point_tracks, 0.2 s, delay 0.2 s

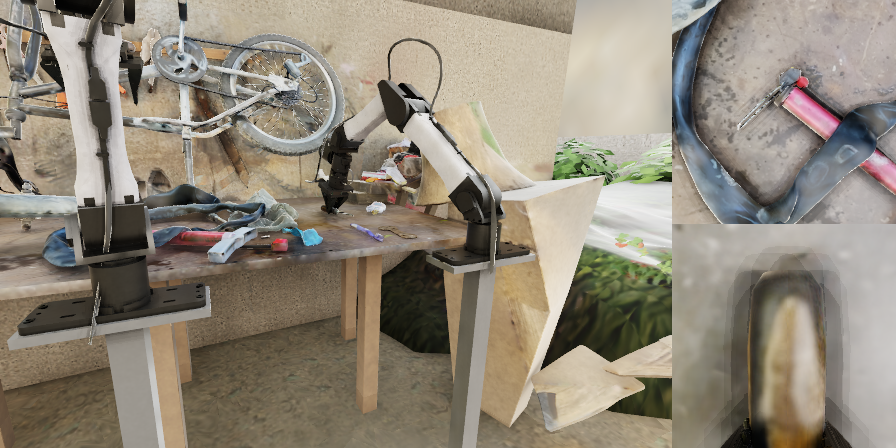R -15 -49 1099, -20 85 49, 84 -12 53, 22. L -424 -233 600, -18 76 63, 92 -10 38, 94. Camera 207, 0 -98 -22
0: (338.5, 176.5, 1.041)
1: (326.1, 209.9, 1.088)
2: (336.6, 208.8, 1.111)
10: (85.2, 21.9, 0.525)
11: (140.7, 98.3, 0.622)
12: (66.7, 95.3, 0.578)

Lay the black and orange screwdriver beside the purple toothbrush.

0: (339.0, 158.5, 0.981)
1: (329.3, 194.5, 1.035)
2: (334.8, 194.1, 1.045)
10: (85.2, 21.9, 0.525)
11: (140.7, 98.2, 0.622)
12: (66.8, 95.2, 0.578)
